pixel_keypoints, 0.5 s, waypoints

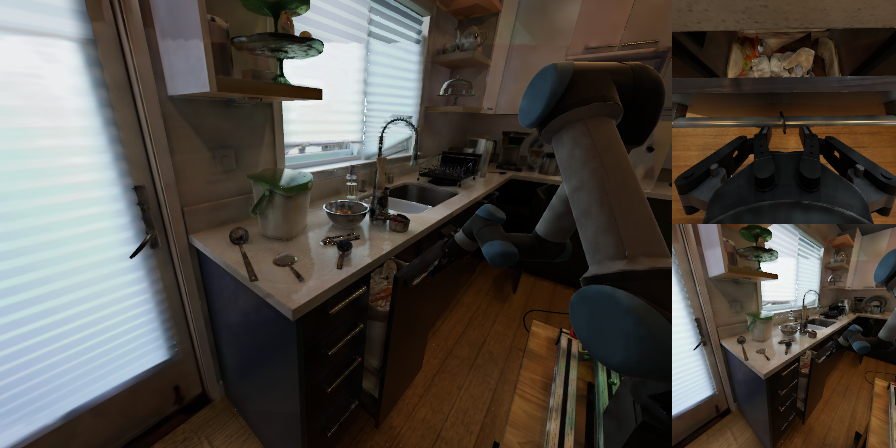R 373 172 988, -36 70 61, 68 -25 68, 44. Camera 432, 2 -93 -37

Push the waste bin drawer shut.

R610534523586568524594559523
